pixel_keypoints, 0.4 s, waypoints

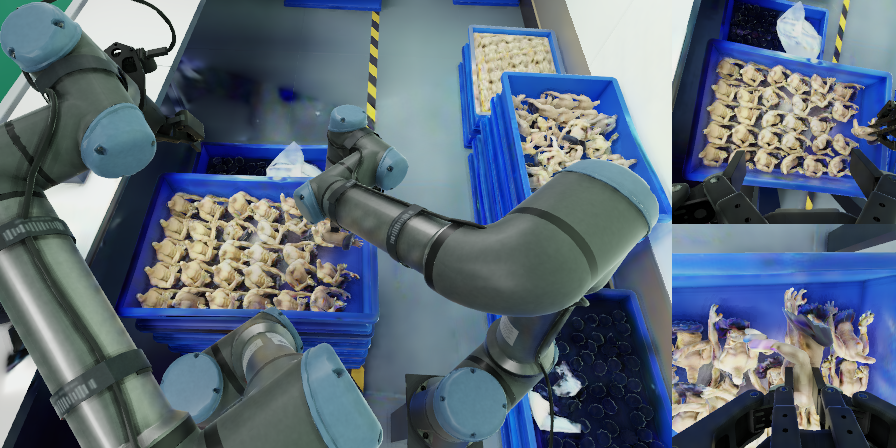R -2 3 1030, -8 70 71, -6 70 -71, 17. L -291 -131 729, 8 22 97, 98 -17 -4, 87. Camera 1600, 0 -50 -87

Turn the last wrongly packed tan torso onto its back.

R527450470507496462507505474 L303345500367384500312400500
